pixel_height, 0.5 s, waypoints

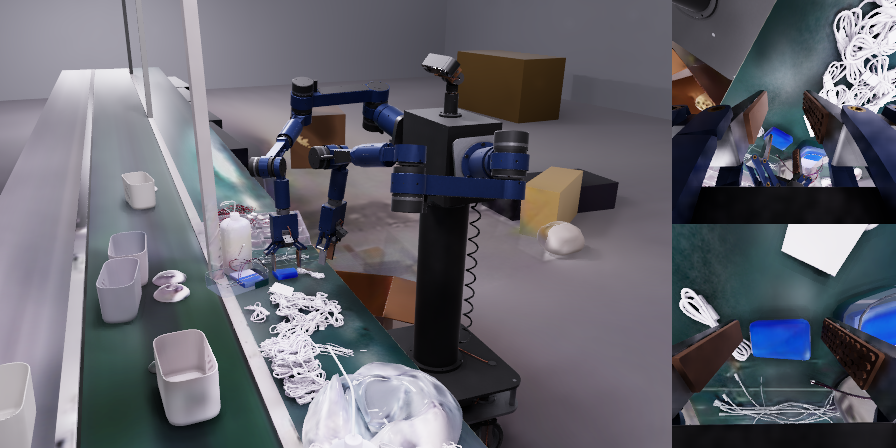R -157 813 1812, 4 99 -10, -93 0 -37, 74. L -30 743 1736, -14 99 8, -50 0 -87, 36. Camera 851, 0 34 94, 100 0 0

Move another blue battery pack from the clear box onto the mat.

R256258092480475498501 L319255087500500500499
